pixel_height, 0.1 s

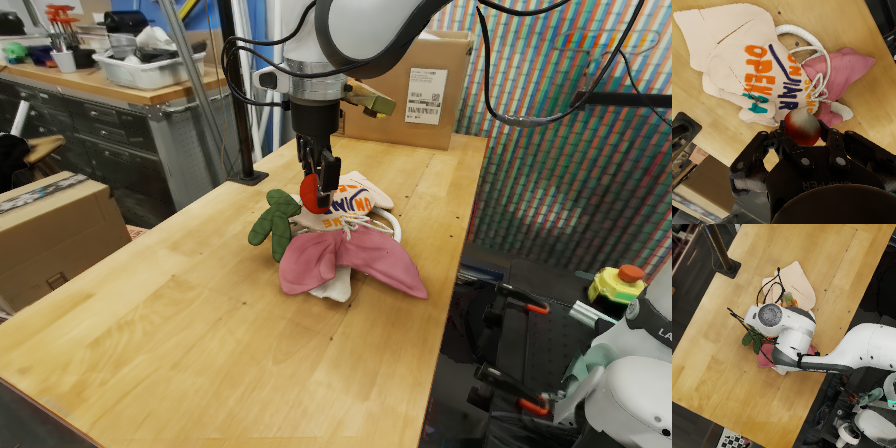R -29 286 504, -1 100 0, 32 0 -95, 54. Camera 406, 1 57 82, 100 -2 0

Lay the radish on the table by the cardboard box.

R317190127500501499460
